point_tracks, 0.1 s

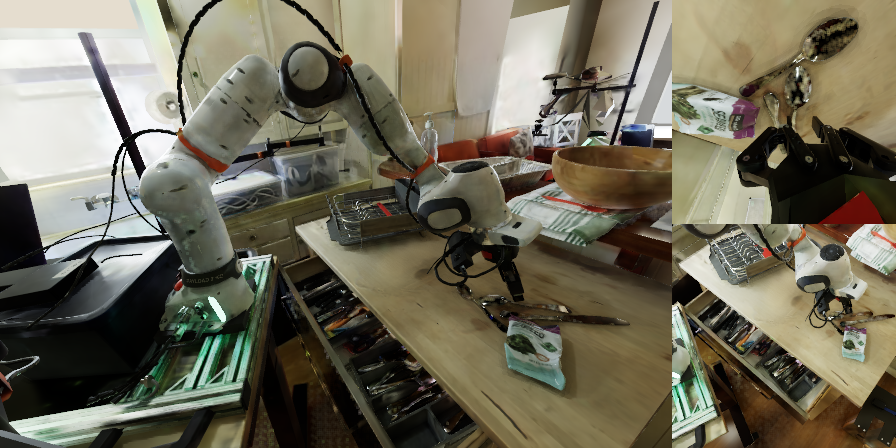R 441 164 626, 48 83 28, 29 -45 85, 38. Camera 500, -11 -90 -43
0: (500.4, 251.6, 0.592)
1: (518.4, 298.9, 0.602)
2: (511.1, 283.0, 0.651)

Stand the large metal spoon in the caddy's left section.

0: (501.7, 257.2, 0.597)
1: (521.8, 304.0, 0.604)
2: (513.9, 287.9, 0.653)
